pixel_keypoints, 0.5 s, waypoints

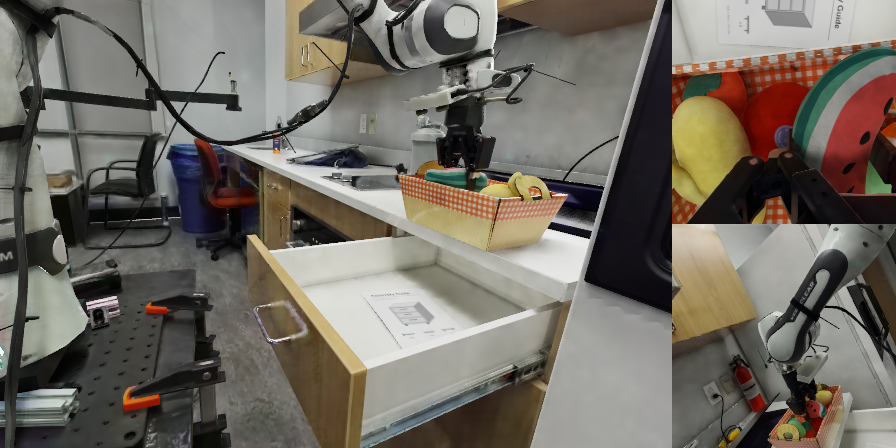R 251 -79 666, 4 97 25, -34 -23 91, 53. Camera 388, 5 -96 -27

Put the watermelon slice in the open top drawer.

R627348492629443526619440466
